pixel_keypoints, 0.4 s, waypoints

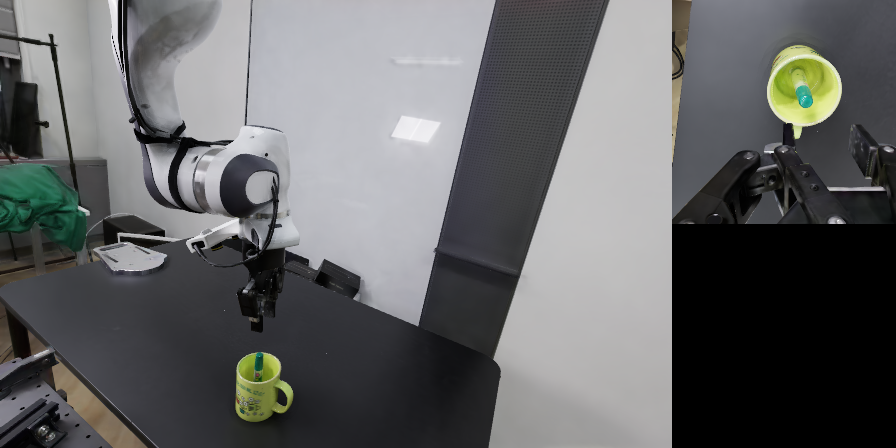R -137 179 619, -7 96 28, 27 -25 93, 45. Camera 573, 13 -95 -29

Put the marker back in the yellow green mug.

R426551491416654486433625496
